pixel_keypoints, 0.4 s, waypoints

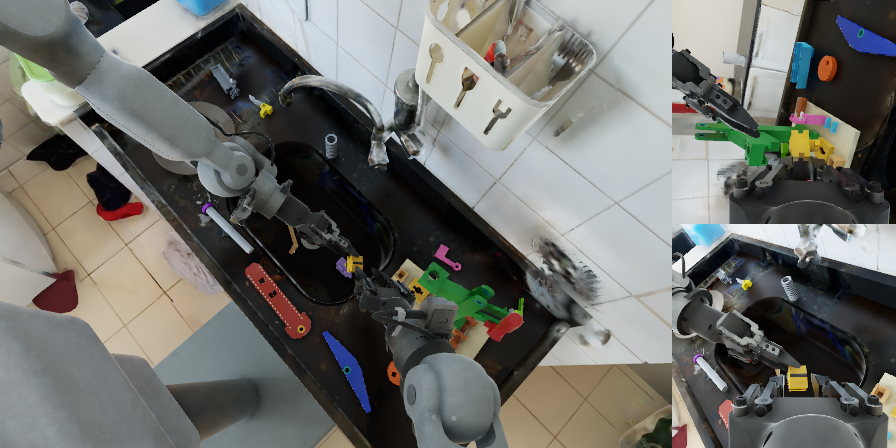R 55 85 730, -27 -37 89, 94 11 33, 33. L 31 60 791, 78 57 25, -42 20 88, 19. Camera 1080, 0 -34 -94

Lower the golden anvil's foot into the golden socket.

R556625500515568499544572501 L468483501514538484519536504
